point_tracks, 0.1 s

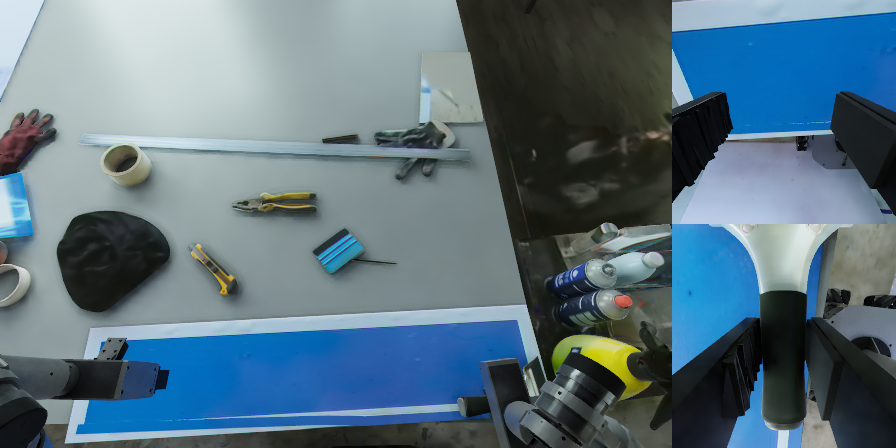R 281 315 601, 24 36 90, 12 91 -40, 29. L -323 250 552, 0 41 91, 100 2 -1, 72. Camera 727, 0 -40 -92
0: (511.3, 412.7, 0.492)
1: (491.7, 387.9, 0.610)
2: (500.3, 419.2, 0.591)
10: (87.1, 378.9, 0.443)
11: (164.5, 379.5, 0.552)
12: (107.9, 378.3, 0.553)

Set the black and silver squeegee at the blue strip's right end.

0: (508.8, 411.5, 0.500)
1: (492.0, 396.7, 0.612)
2: (495.4, 409.3, 0.604)
10: (86.8, 378.9, 0.443)
11: (164.3, 379.6, 0.552)
12: (107.6, 378.4, 0.553)
